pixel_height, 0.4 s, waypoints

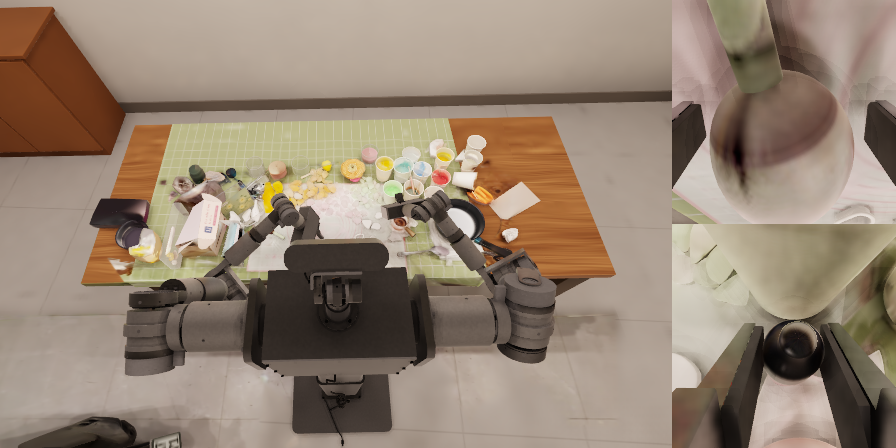R 213 1206 731, -13 80 59, 98 0 22, 20. L -86 1231 574, 36 93 -7, 18 0 98, 62. Camera 1255, -1 88 47, 100 2 0

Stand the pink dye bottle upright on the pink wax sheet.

R396202089500500501494 L318241057500500500501
